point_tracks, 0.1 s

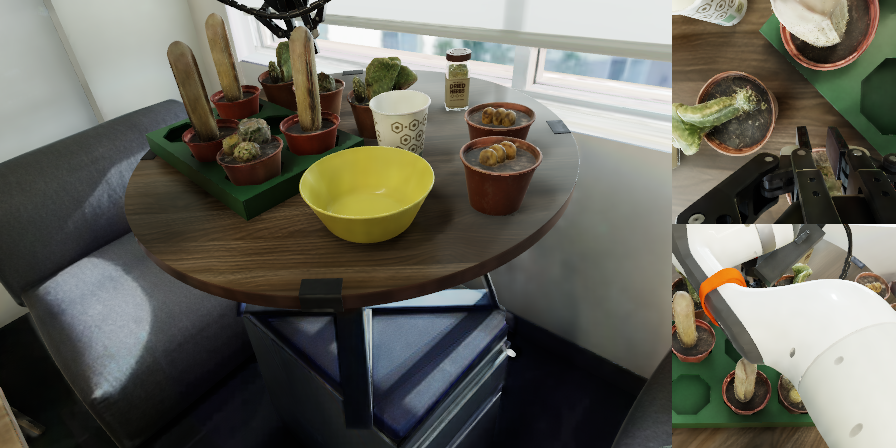R -46 -300 787, 35 87 35, -92 25 29, 19. Camera 379, -11 -80 -59
0: (281.6, -25.5, 0.745)
1: (319.4, 44.7, 0.781)
2: (298.8, 52.9, 0.793)

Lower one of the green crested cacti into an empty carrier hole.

0: (291.0, -25.9, 0.742)
1: (331.3, 42.8, 0.779)
2: (310.5, 52.2, 0.789)
